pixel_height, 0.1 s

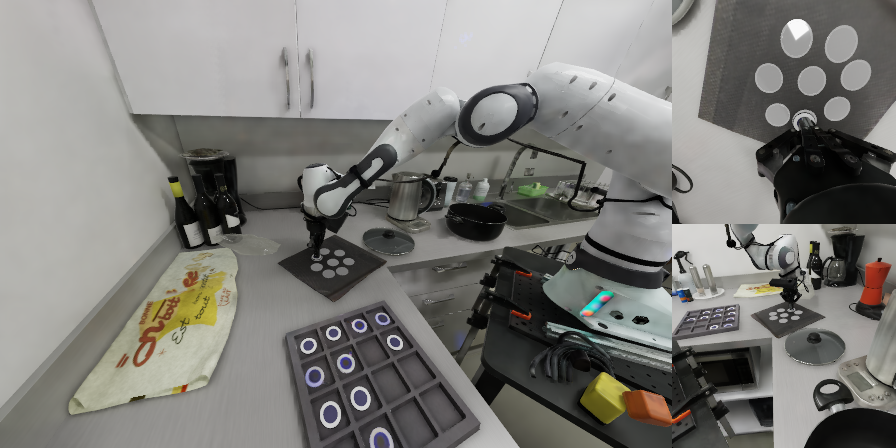R -62 479 668, 1 100 0, -33 0 -94, 0. Camera 498, 1 46 89, 100 -2 0

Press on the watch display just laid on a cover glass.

R318251037500500500499
